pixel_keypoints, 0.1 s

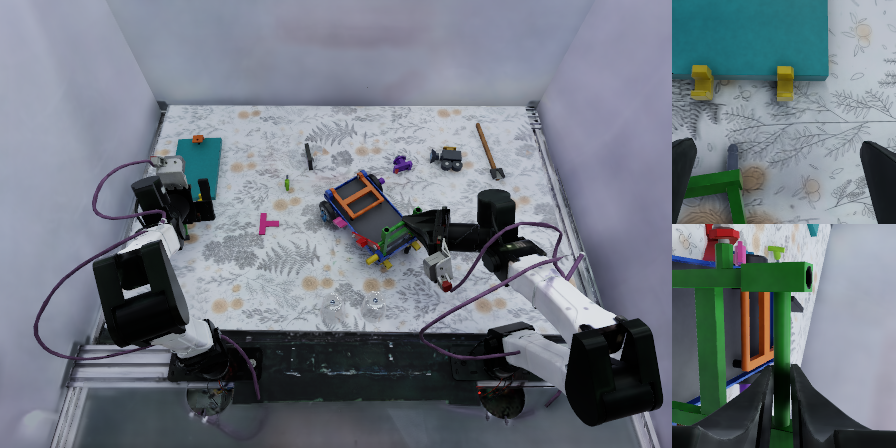R 153 -1 890, -93 -3 35, -22 -73 -65, 9. L -360 -51 1033, -3 -47 88, 100 -6 0, 91. Camera 937, -1 -50 -86

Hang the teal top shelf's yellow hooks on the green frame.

R630502500572505497570494503 L338501509376464507329467505
